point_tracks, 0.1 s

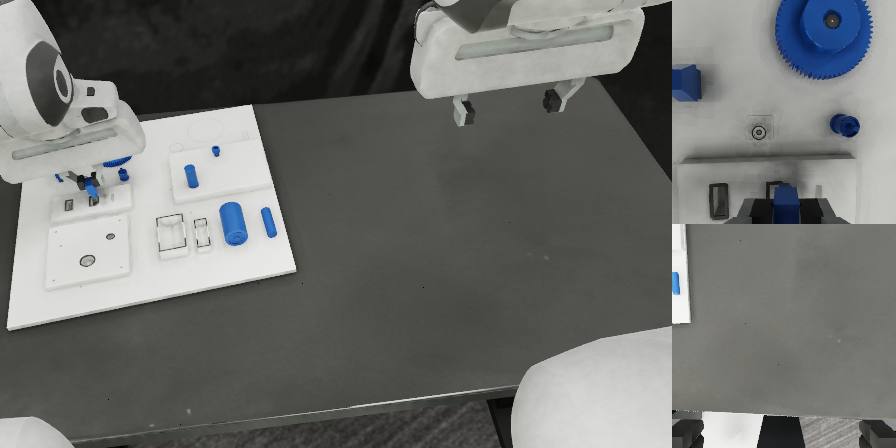R 170 -115 609, 2 65 76, 98 -16 11, 78. L -368 -65 928, 11 69 71, 96 -25 9, 11. Camera 700, 0 -66 -75
0: (537.7, -8.4, 0.518)
1: (461.9, 113.5, 0.603)
2: (557.5, 99.8, 0.614)
10: (53.5, 114.7, 0.842)
11: (99.1, 178.0, 0.929)
12: (78.0, 183.1, 0.926)

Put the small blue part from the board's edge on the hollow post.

10: (47.1, 117.9, 0.835)
11: (94.5, 180.9, 0.922)
12: (76.4, 185.7, 0.920)
